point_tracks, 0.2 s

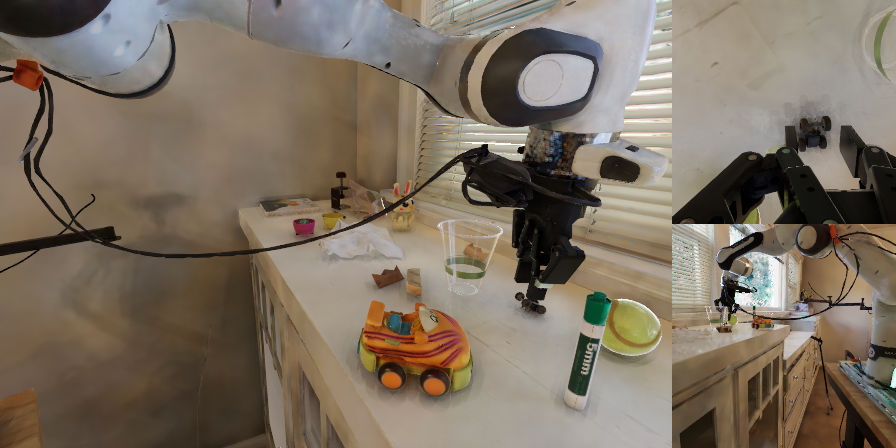R 276 85 468, 1 90 43, 9 -43 90, 38. Camera 263, -1 -96 -28
0: (551.8, 205.4, 0.416)
1: (538.8, 296.1, 0.442)
2: (520.8, 272.1, 0.494)

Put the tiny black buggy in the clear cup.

0: (552.7, 215.4, 0.423)
1: (540.6, 304.1, 0.449)
2: (522.6, 279.2, 0.502)
